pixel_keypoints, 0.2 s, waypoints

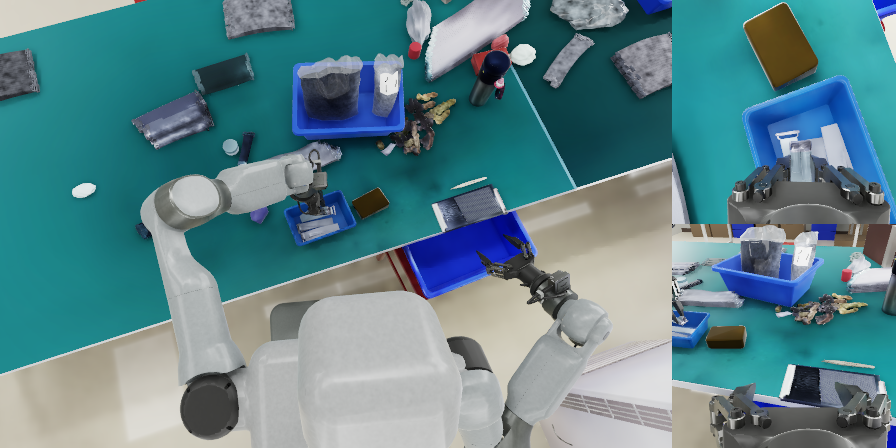R 419 54 1162, -41 -52 75, 87 -48 14, 89. L -37 -43 1343, 27 27 92, 6 95 -30, 23. Camera 1326, -1 -29 -96

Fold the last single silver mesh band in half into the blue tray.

L482460517494486517494471515
